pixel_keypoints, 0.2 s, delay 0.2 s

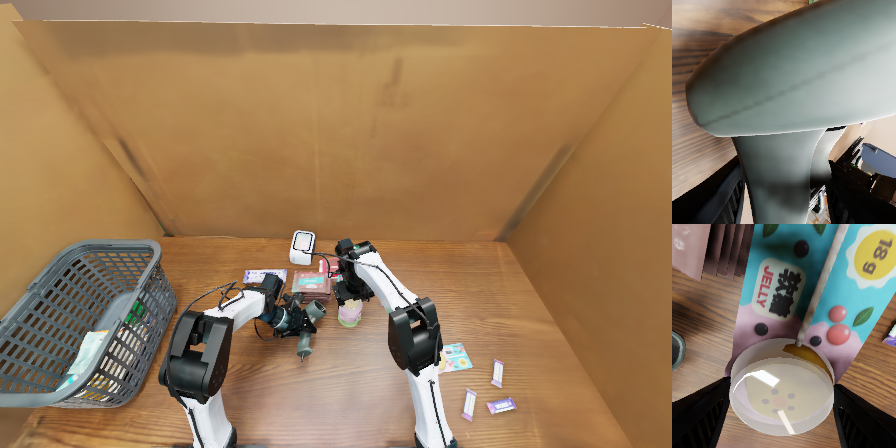R 52 254 880, -4 71 70, 95 -20 25, 69. L -91 339 844, 68 57 46, 73 -51 -45, 50. Camera 913, 1 -71 -71

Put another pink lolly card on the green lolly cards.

R519584500500621497530608503 L442636500478655503465664497
